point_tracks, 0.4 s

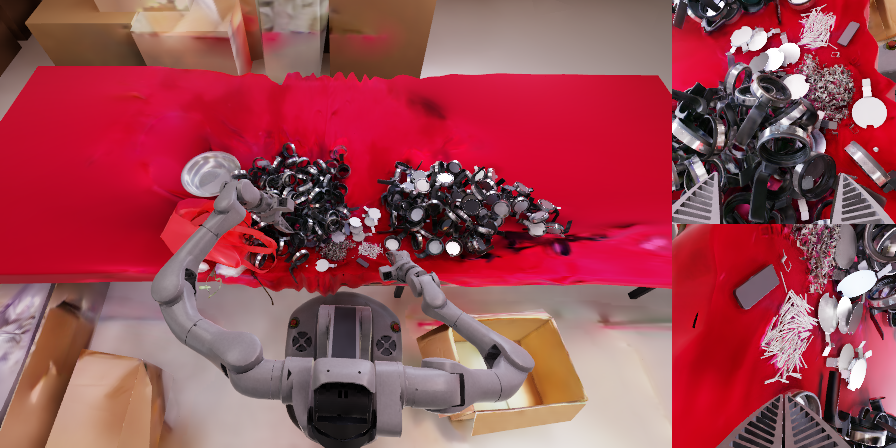R 215 124 1543, -20 -22 95, -19 -95 -26, 0. L -170 -22 1438, 38 23 90, -5 97 -23, 92. Camera 1425, 0 -53 -85
0: (399.5, 263.7, 1.429)
1: (389.1, 256.6, 1.546)
2: (388.4, 252.0, 1.541)
10: (275.0, 209.9, 1.331)
11: (290.3, 232.6, 1.426)
12: (292.6, 204.1, 1.451)

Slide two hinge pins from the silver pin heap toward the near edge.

0: (399.0, 262.8, 1.430)
1: (388.7, 255.8, 1.547)
2: (387.8, 251.3, 1.542)
10: (275.0, 210.6, 1.333)
11: (290.3, 233.4, 1.427)
12: (292.6, 204.8, 1.453)
